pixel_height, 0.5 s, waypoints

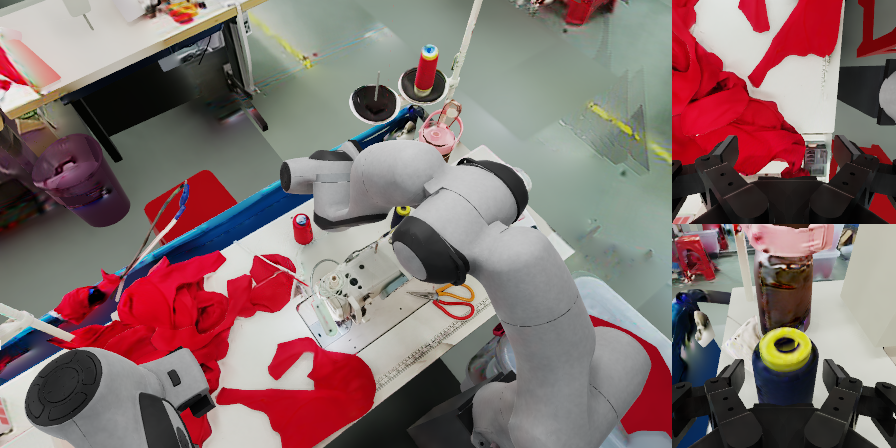R 137 972 697, 77 50 39, 45 0 -89, 70. L -246 740 49, 1 100 -3, 58 -3 -82, 85. Camera 1037, 0 88 48, 100 0 0

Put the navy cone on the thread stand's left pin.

R386172069499499501435
